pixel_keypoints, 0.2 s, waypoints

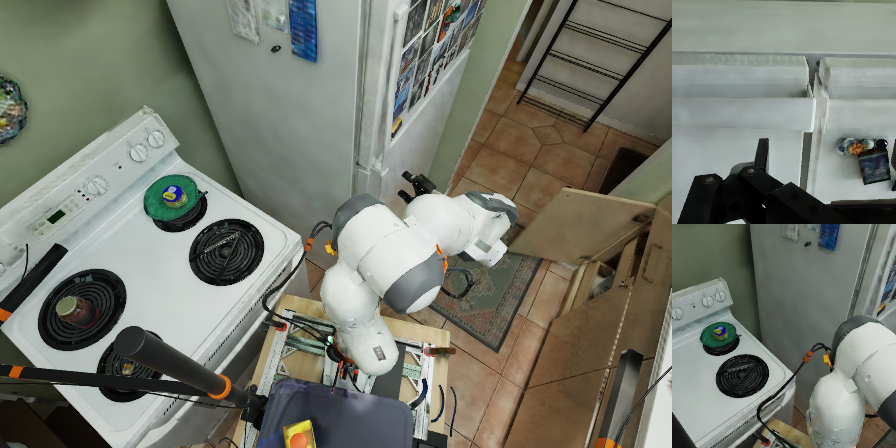R 195 -125 1085, -69 -62 38, -1 -51 -86, 88. Camera 1138, 0 -51 -86

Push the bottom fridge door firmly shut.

R600478496565457492570427498
